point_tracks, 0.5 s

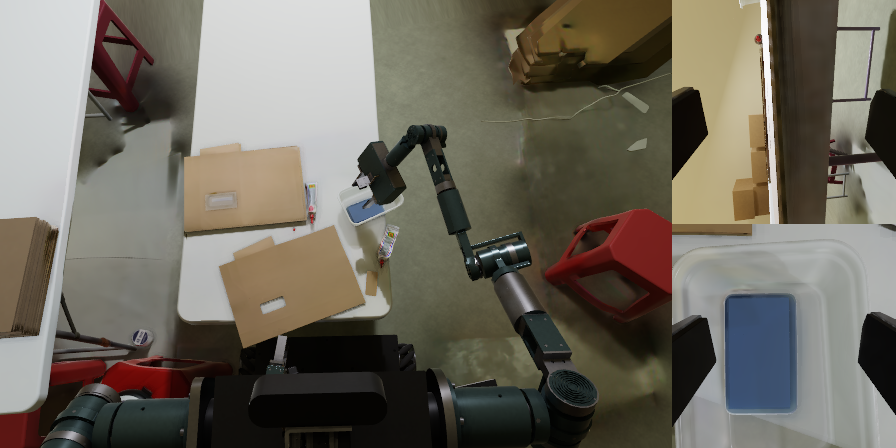R 76 -87 1306, -40 45 80, -38 -87 30, 67. L -147 333 1248, 12 -88 46, -3 46 89, 75. Camera 1291, 1 -33 -94
0: (382.4, 171.6, 1.210)
1: (368.5, 207.1, 1.293)
2: (356.4, 181.4, 1.319)
10: (275.0, 389.7, 1.194)
11: (284.3, 347.9, 1.291)
12: (281.8, 340.4, 1.206)

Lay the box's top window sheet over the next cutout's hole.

0: (381.8, 180.0, 1.251)
1: (368.3, 214.3, 1.331)
2: (356.9, 189.6, 1.359)
10: (275.4, 389.7, 1.193)
11: (284.8, 347.9, 1.290)
12: (282.3, 340.4, 1.205)
